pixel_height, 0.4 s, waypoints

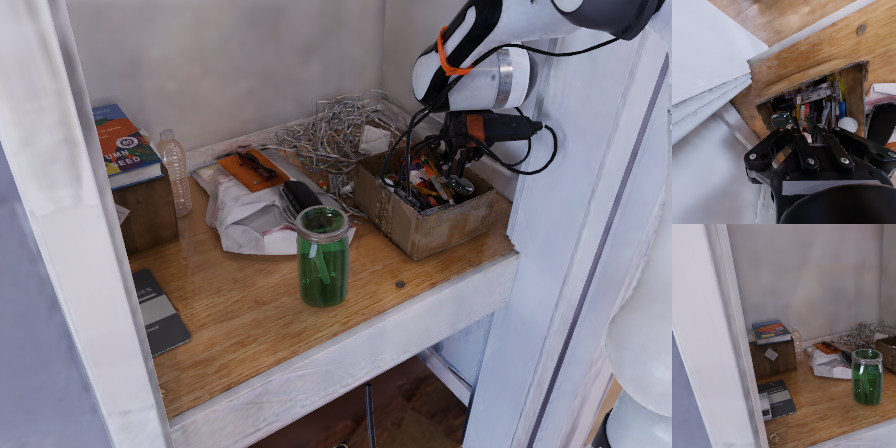R 232 614 983, -2 99 16, -98 0 -18, 22. Camera 756, 0 60 80, 100 0 0

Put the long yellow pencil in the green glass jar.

R453201087506499501500
